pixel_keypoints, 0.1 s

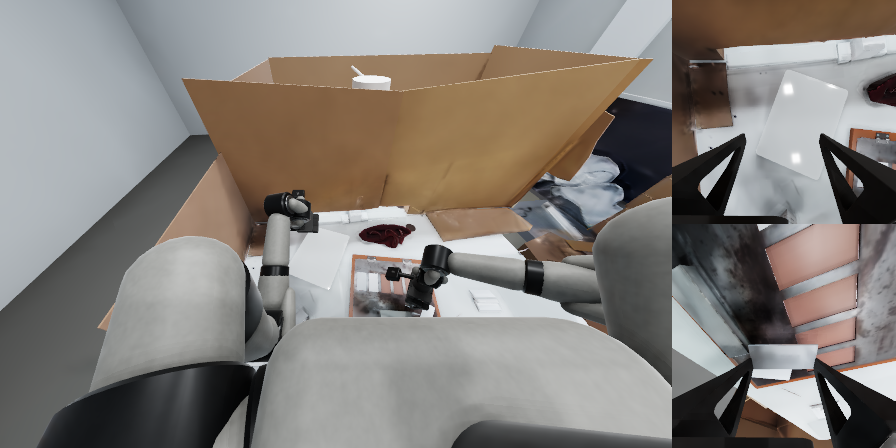R 271 249 642, 7 71 70, 43 -65 62, 73. L -127 12 700, 0 25 97, 100 0 0, 89. Base. Camera 693, -1 -69 -72

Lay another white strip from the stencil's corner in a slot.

R579572521571616520573584514 L459491500481505500452505500 B500500500
